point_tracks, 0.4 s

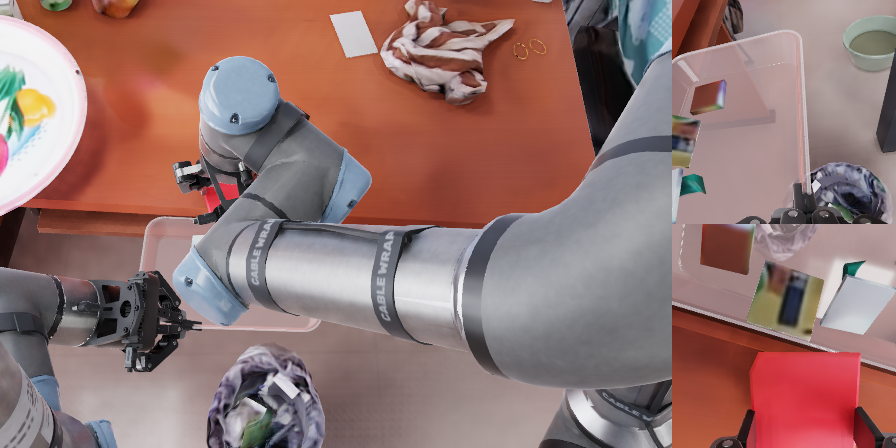R -154 -59 943, -20 22 96, -94 25 -25, 66. L -195 137 903, 58 21 79, -1 97 -25, 3. Camera 869, 12 -45 -88
0: (230.7, 155.1, 0.829)
1: (256.0, 174.9, 0.954)
2: (196.4, 189.0, 0.933)
10: (116.8, 317.2, 0.808)
11: (190.4, 334.5, 0.900)
12: (191.6, 317.5, 0.906)

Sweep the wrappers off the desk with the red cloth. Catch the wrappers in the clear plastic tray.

0: (347.6, 129.1, 0.853)
1: (348.7, 164.2, 0.970)
2: (317.5, 167.9, 0.961)
10: (115.8, 351.5, 0.858)
11: (183.0, 378.7, 0.942)
12: (187.5, 364.7, 0.948)
